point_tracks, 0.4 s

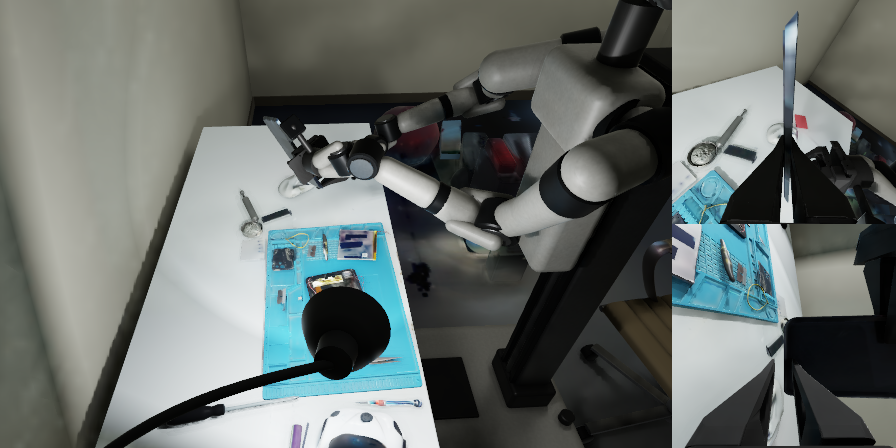R -46 -108 1137, -73 66 -19, -50 -70 -51, 20. L -92 -166 1044, -48 -28 83, 73 -65 20, 5. Camera 762, 0 -74 -67
0: (351.8, 153.3, 1.160)
1: (322.3, 188.2, 1.147)
2: (314.2, 176.6, 1.127)
10: (319.7, 162.5, 0.944)
11: (301.1, 150.8, 1.047)
12: (293.1, 157.4, 1.042)

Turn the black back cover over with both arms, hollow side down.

0: (353.5, 134.2, 1.175)
1: (327.2, 171.5, 1.178)
2: (318.0, 160.9, 1.154)
10: (320.9, 161.7, 0.945)
11: (301.3, 151.6, 1.047)
12: (294.8, 156.6, 1.042)
